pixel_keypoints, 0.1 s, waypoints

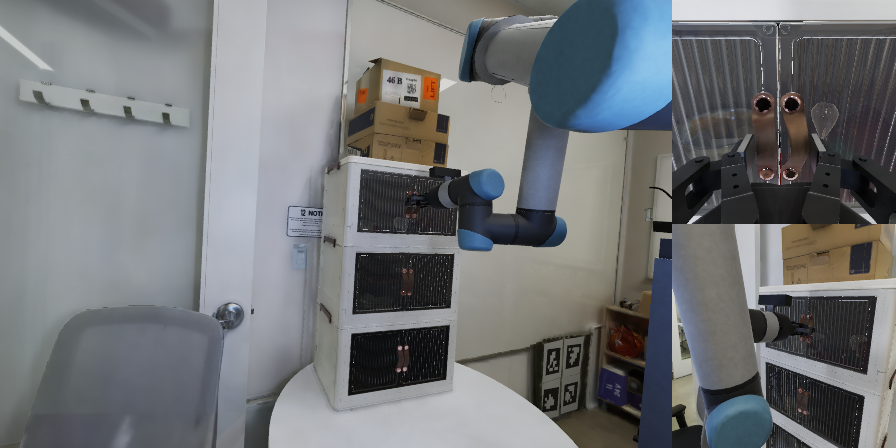R 268 -67 901, -31 10 95, 95 5 31, 47. Camera 628, 6 -100 -3

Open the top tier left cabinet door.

R605461490577470498584471485
